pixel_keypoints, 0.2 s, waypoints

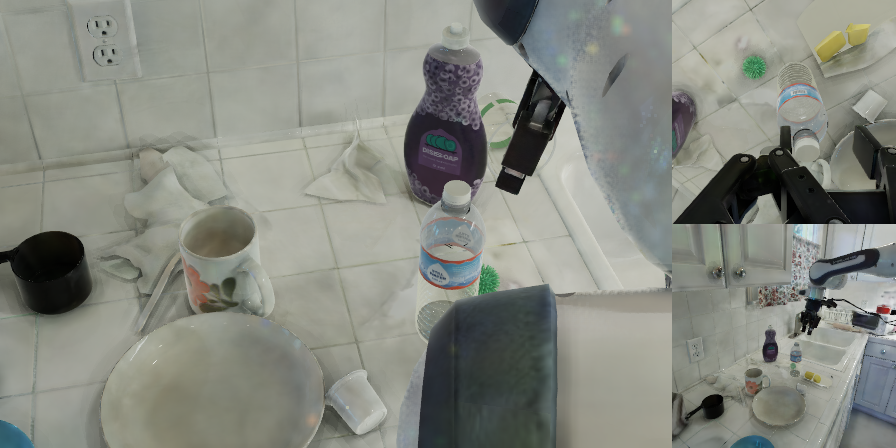R 159 -54 859, -18 67 72, -35 64 -69, 50. Camera 800, -1 -73 -68

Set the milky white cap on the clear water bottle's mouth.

R730240497691370495674437499
